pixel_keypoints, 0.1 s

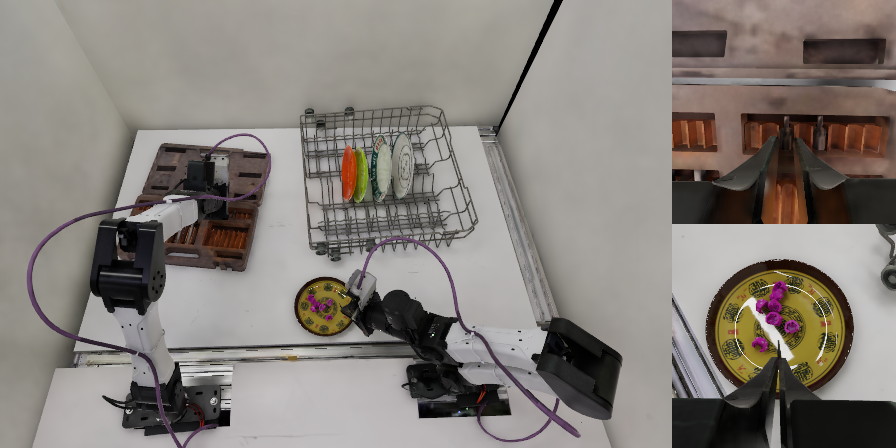R 22 198 960, -79 -20 59, 52 -72 46, 2. L -310 -33 1123, 2 -10 99, 100 5 -1, 15. Camera 984, 2 -53 -85

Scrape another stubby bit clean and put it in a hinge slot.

R554653500508631501511623498 L373486497395482497378481498
